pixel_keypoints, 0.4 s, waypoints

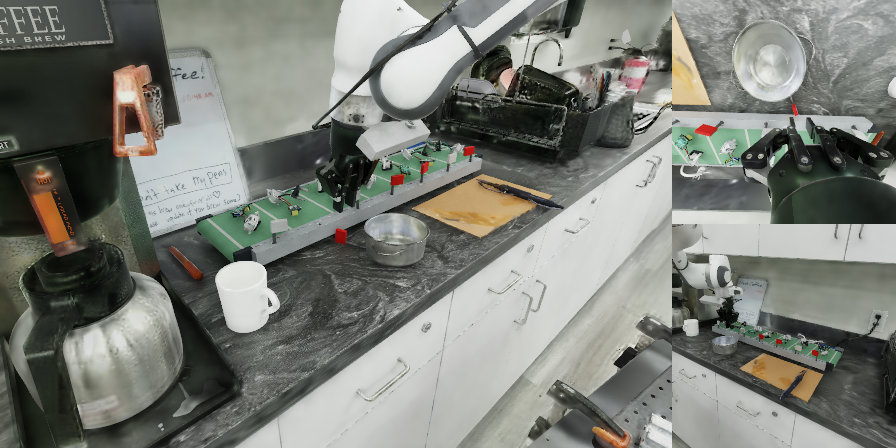R 16 -41 735, -9 80 60, -73 35 -58, 26. Camera 425, -1 -87 -49

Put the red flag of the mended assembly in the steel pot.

R518432555517503552501519543
